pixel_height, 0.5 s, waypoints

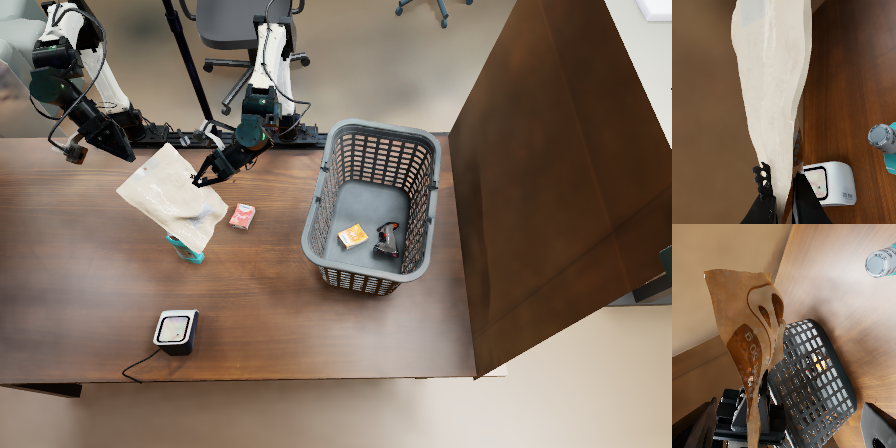R -470 815 588, 65 52 -56, -25 83 49, 74. L -308 851 539, -83 29 -47, -5 81 59, 9. Camera 1192, 1 89 45, 100 -1 0

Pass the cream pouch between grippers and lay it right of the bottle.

R127154385503499495500 L197187319505505502491
